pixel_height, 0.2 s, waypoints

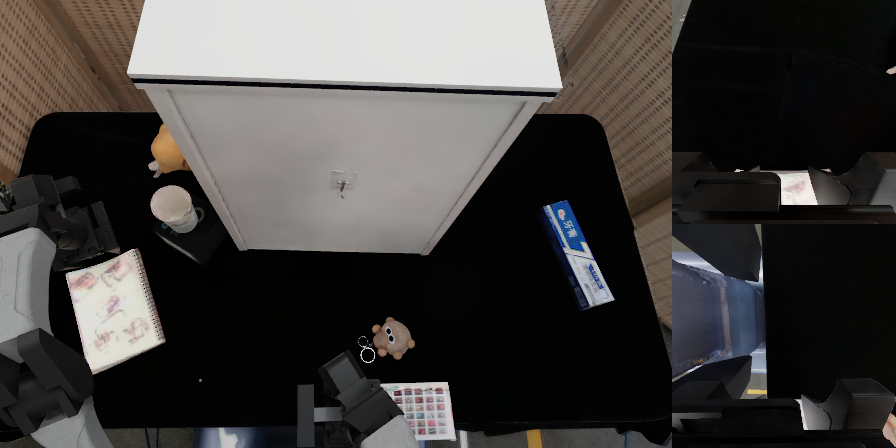R 84 886 -27, -13 99 0, -3 0 100, 53. L -473 886 267, -12 96 27, 92 0 40, 73. Camera 906, 2 93 36, 100 -3 0

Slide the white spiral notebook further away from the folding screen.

R369410020500500500501 L103266012494500498501
